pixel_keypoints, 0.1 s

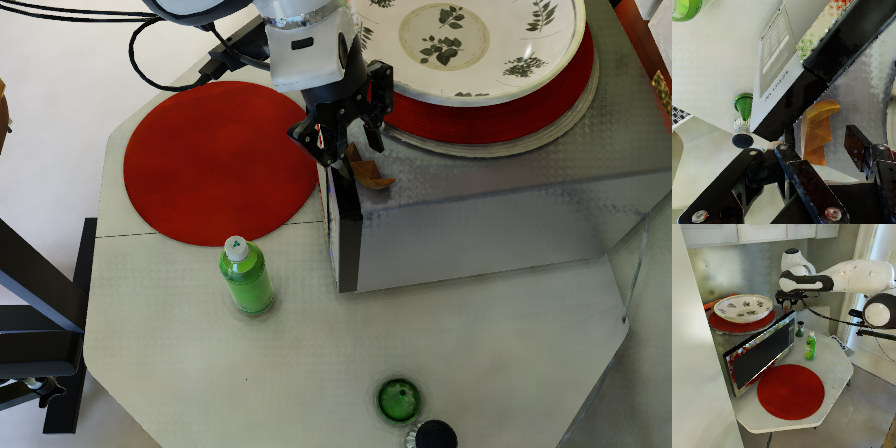R 29 -81 690, 28 61 75, 72 -65 26, 48. Camera 917, 0 -45 -89

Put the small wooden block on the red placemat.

R502298518511437516547389514
